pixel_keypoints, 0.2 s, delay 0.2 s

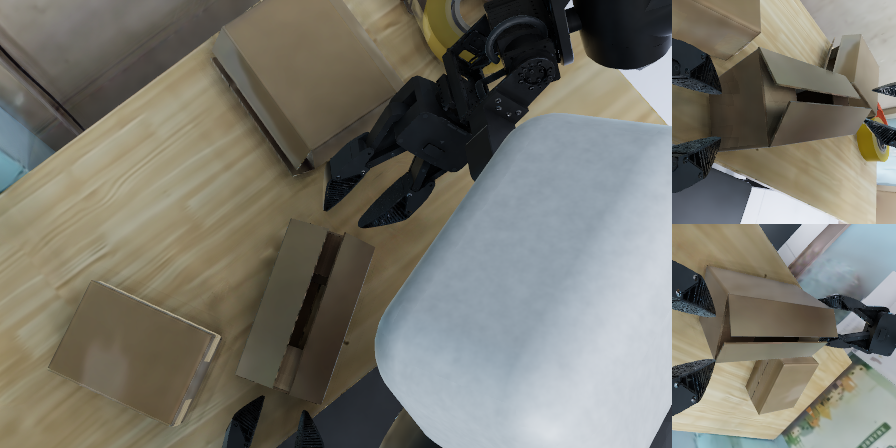R 12 -13 919, -60 59 55, -80 -36 -48, 42. L -59 204 968, 15 -67 73, 93 35 13, 44. Camera 1048, 0 -16 -99

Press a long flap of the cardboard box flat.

R549390449523534454470504473 L403889496468790491418763505
